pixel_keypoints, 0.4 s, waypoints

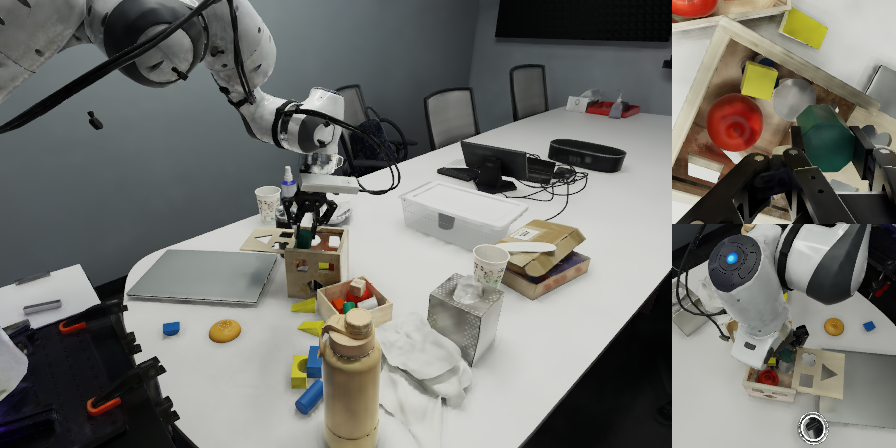R -77 25 1036, -18 91 37, -93 -3 -36, 38. Camera 646, -1 -90 -44

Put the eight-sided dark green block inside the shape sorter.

R480470520478537514471537527
